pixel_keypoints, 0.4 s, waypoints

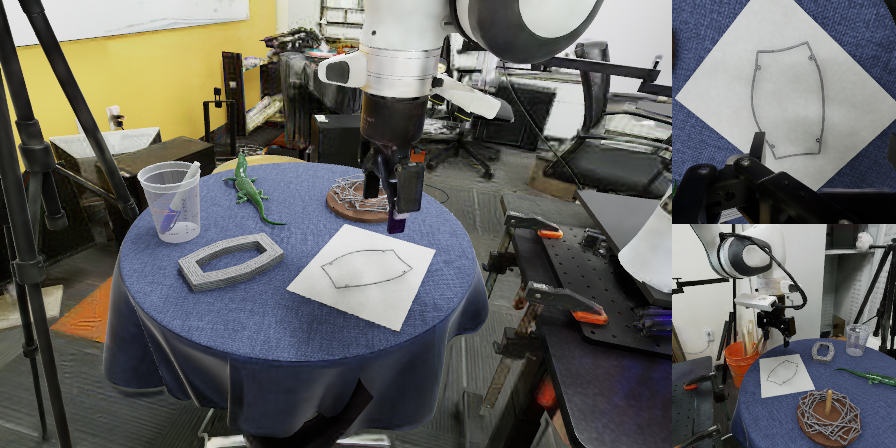R 63 -13 542, -3 83 55, 27 54 -80, 88. Camera 378, 6 -85 -52

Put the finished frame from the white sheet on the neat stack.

R553377533528472519558531522
